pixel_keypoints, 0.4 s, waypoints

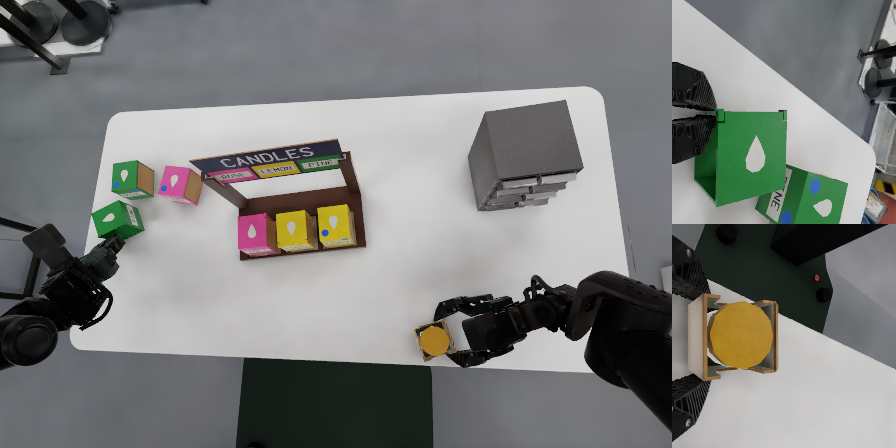R 209 222 795, -49 39 78, -29 -92 28, 62. L -523 37 950, -18 -40 90, 89 -45 -2, 3. Camera 861, -15 -24 -96

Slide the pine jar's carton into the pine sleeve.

R649645478608693482594635480 L270570478297533485291537485
